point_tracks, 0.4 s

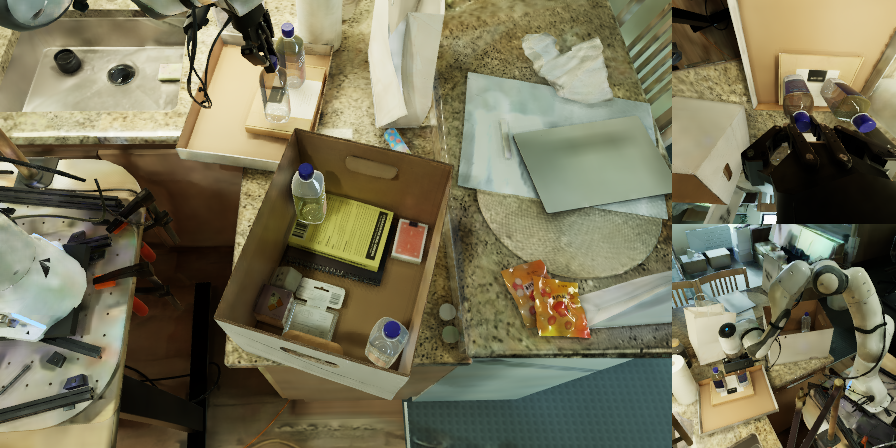R -143 -355 1036, 28 49 82, 16 -87 47, 30. Camera 976, 1 -45 -89
0: (247.1, 16.2, 0.937)
1: (268.5, 71.1, 1.024)
2: (273.6, 54.9, 1.048)

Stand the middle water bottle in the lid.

0: (250.9, 17.3, 0.950)
1: (273.4, 65.8, 1.046)
2: (275.4, 59.1, 1.055)
